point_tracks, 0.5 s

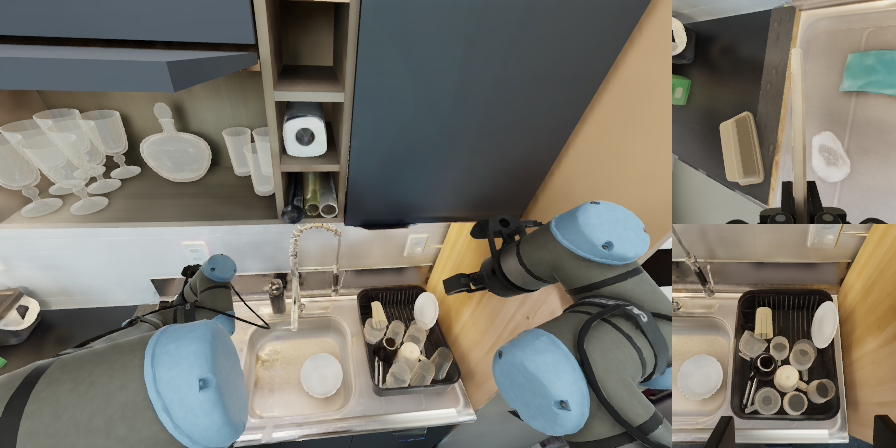R 285 140 580, -5 42 91, 99 -6 8, 88. L -484 287 805, -65 58 49, 74 34 58, 9. Camera 1183, 4 -78 -63
0: (501.7, 275.6, 0.471)
1: (444.0, 291.0, 0.576)
2: (491.5, 287.0, 0.584)
10: (190.0, 302.5, 0.746)
11: (180.0, 320.4, 0.814)
12: (169.3, 319.1, 0.797)

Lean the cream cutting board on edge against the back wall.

10: (183.8, 295.4, 0.743)
11: (174.1, 314.2, 0.810)
12: (166.7, 313.6, 0.798)
